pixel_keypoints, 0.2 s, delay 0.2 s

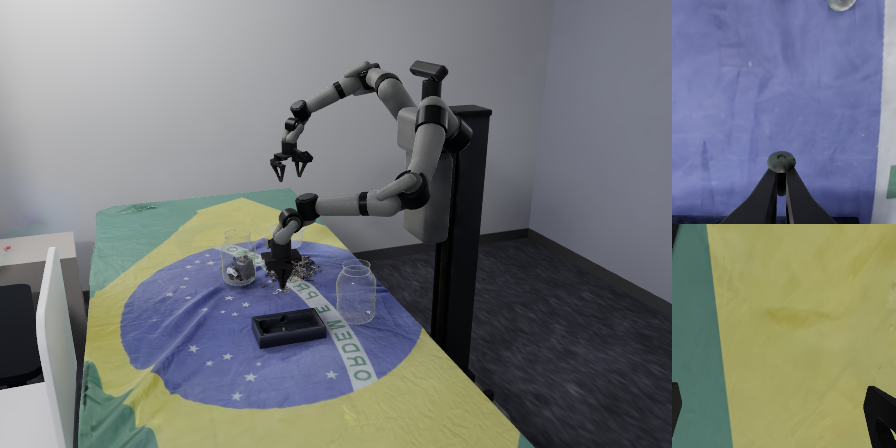R -172 -178 2330, 0 94 35, -71 25 -66, 89. L -151 169 1739, 0 94 35, 95 -10 29, 4. Camera 822, 0 -94 -34

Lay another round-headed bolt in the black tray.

R454383500465425500443434500 L455552444460613444453615445
